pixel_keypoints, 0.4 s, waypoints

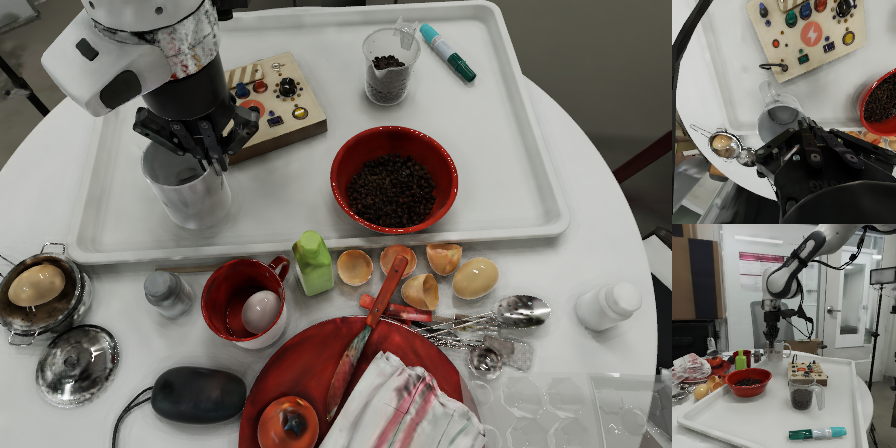R -138 -67 512, -1 47 88, 100 -1 1, 5. Camera 546, 0 -45 -89

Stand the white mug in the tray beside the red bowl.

R408194371421341403440340402
